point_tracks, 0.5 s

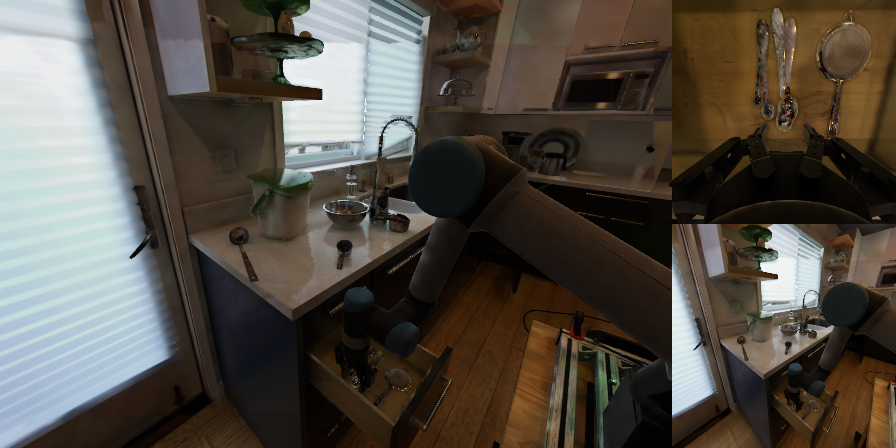R 52 457 781, -2 93 37, 73 26 -63, 56. Camera 432, 2 -93 -37
0: (355.6, 349.0, 0.737)
1: (343.9, 372.2, 0.805)
2: (364.1, 388.6, 0.757)

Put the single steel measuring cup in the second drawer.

0: (360.3, 314.9, 0.686)
1: (343.0, 342.4, 0.755)
2: (374.2, 358.6, 0.706)
